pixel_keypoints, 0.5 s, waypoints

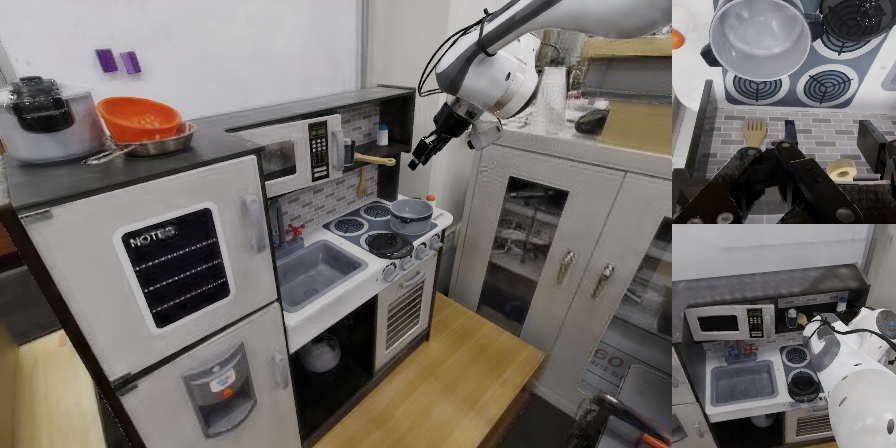R 210 -156 871, -39 58 71, -66 36 -66, 49. Camera 586, -3 -87 -49

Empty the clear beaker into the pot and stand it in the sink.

R582328472553376475541388456
